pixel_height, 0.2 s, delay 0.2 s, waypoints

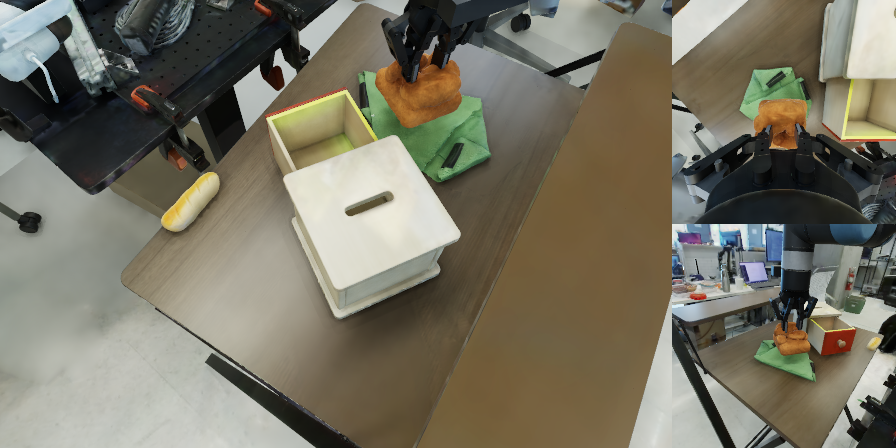R 115 422 445, 0 100 0, -91 0 -42, 33. Camera 537, 0 89 45, 100 0 0

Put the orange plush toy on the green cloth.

R423087074500500500467
